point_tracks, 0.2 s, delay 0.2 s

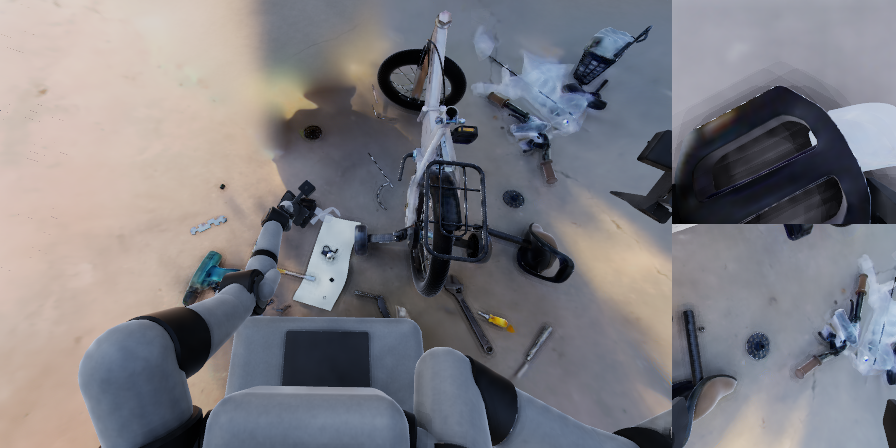R 504 -90 480, -10 -32 94, 43 -87 -25, 89. L -115 -56 1040, 34 -8 94, 73 65 -20, 80. Camera 933, -1 -43 -90
0: (739.9, 183.5, 0.367)
1: (615.8, 199.2, 0.494)
2: (661.4, 139.4, 0.467)
10: (287.6, 209.8, 0.928)
11: (313.9, 217.6, 1.030)
12: (294.4, 199.8, 1.050)

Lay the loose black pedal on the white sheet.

0: (739.8, 183.5, 0.367)
1: (615.7, 199.2, 0.494)
2: (661.1, 139.5, 0.467)
10: (287.4, 208.8, 0.926)
11: (309.7, 213.1, 1.033)
12: (298.2, 202.4, 1.045)
